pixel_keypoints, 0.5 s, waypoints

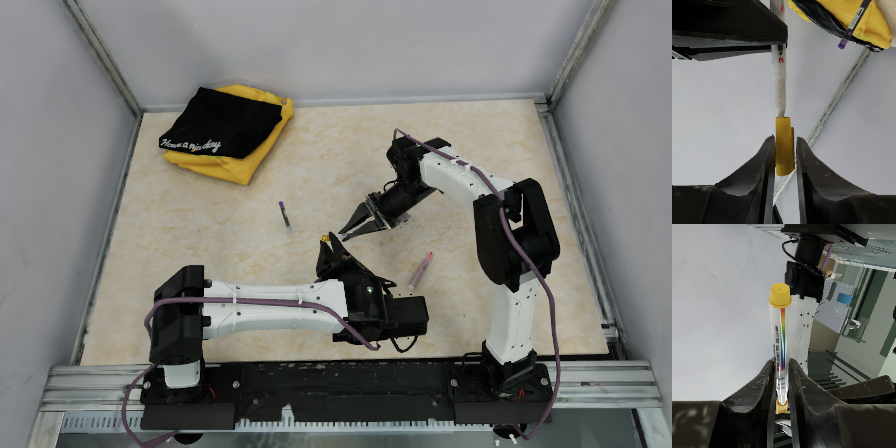R 23 19 894, -76 58 29, 55 81 -18, 9. L -7 37 815, -12 -54 83, -76 59 27, 12. Camera 962, -4 -49 -87

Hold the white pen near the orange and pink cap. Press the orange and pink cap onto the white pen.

R557460480505510479510523481 L504596500492535498500526502
